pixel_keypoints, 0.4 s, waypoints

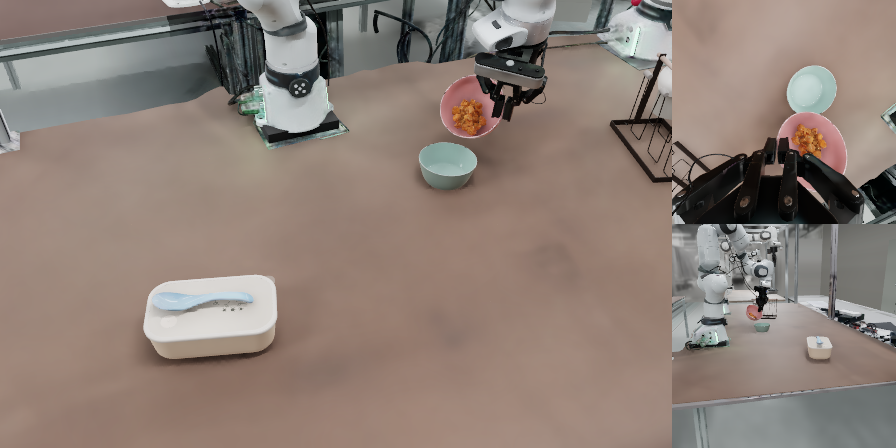R 334 -226 1236, 4 59 80, -92 -30 26, 3. Camera 791, 0 -75 -66

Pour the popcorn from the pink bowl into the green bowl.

R653303466662348479653346479
